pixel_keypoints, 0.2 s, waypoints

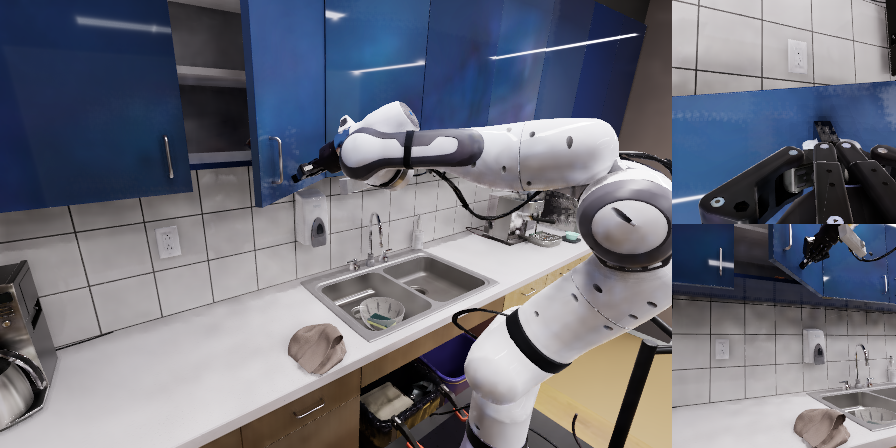R -105 -124 871, -75 30 58, -52 27 -81, 0. Camera 758, 0 -95 -30

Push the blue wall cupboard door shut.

R467397526441423526437423535
